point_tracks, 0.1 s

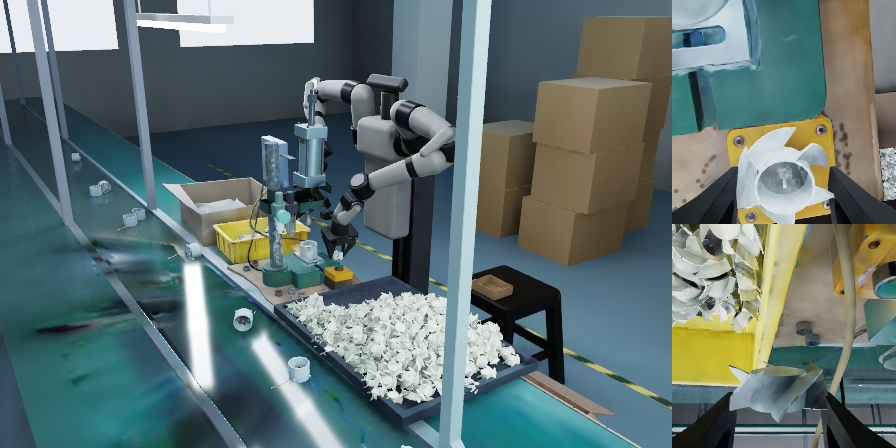R -141 -39 2076, -50 86 -8, 60 27 -75, 41. L 2 94 1846, -10 81 57, 91 -16 39, 42. Camera 823, 0 -94 -34
0: (312.8, 183.5, 2.086)
1: (291.0, 210.6, 2.099)
2: (300.5, 215.1, 2.053)
10: (340.8, 222.9, 1.777)
11: (345.8, 252.5, 1.858)
12: (327.6, 256.0, 1.834)

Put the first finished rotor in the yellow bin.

0: (307.6, 181.5, 2.101)
1: (287.6, 209.2, 2.118)
2: (295.7, 213.2, 2.075)
10: (338.4, 224.2, 1.794)
11: (343.0, 253.1, 1.875)
12: (326.1, 256.5, 1.853)
